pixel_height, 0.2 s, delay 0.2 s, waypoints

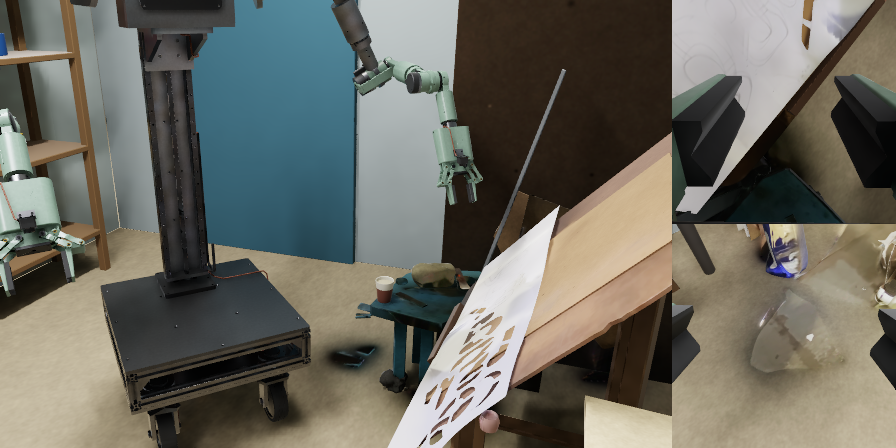R -472 420 856, 37 67 -64, -88 3 -48, 75. L 339 479 1507, 15 88 -45, -97 3 -25, 44. Base. Camera 920, 0 34 94, 100 0 0

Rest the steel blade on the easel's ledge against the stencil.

L467190434521510503502 B500500500
